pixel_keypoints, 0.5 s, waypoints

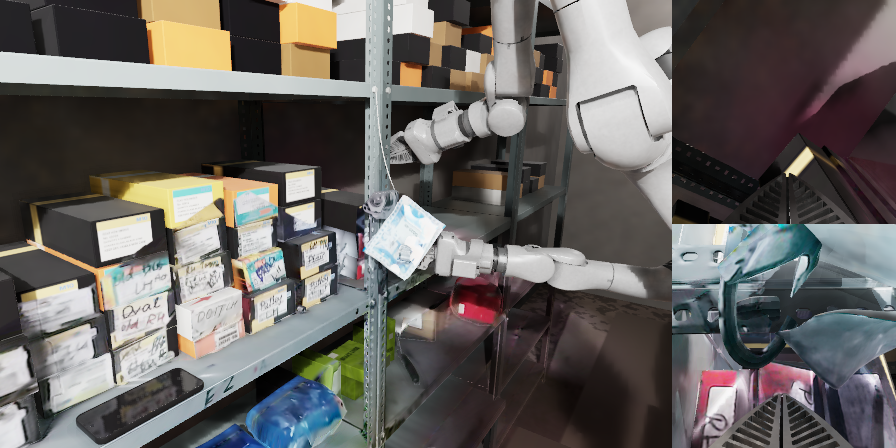R 122 59 1090, -98 -9 16, 5 -97 -25, 0. L 105 -163 1123, -69 18 70, 62 65 44, 0. Camera 397, 0 -97 -24

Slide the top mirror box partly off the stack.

L547412536508441515502430510
